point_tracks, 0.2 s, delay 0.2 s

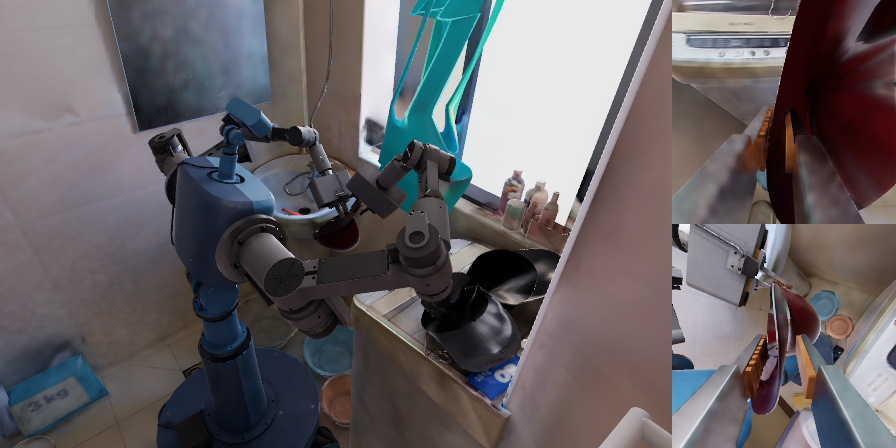R 63 -44 1117, -34 36 87, 76 65 3, 22. L 34 -14 1278, 40 91 -9, -82 31 -48, 9. Camera 1640, 0 -83 -56
0: (377.6, 188.9, 1.013)
1: (353.0, 203.0, 1.116)
2: (364.5, 212.9, 1.117)
10: (331.5, 185.3, 1.289)
11: (343.1, 220.9, 1.271)
12: (350.4, 218.1, 1.285)

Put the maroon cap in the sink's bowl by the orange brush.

0: (379.0, 187.5, 1.005)
1: (353.0, 200.8, 1.108)
2: (366.8, 212.7, 1.110)
10: (331.5, 185.3, 1.289)
11: (344.2, 220.5, 1.273)
12: (349.3, 218.6, 1.283)
